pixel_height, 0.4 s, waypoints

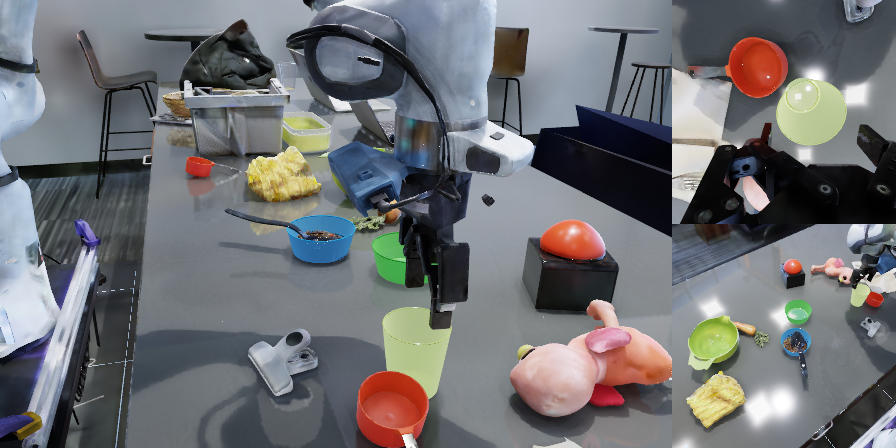R 103 329 565, 0 100 0, -17 0 99, 84. Camera 435, 0 38 93, 100 -1 0

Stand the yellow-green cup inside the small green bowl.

R416340065500500500501
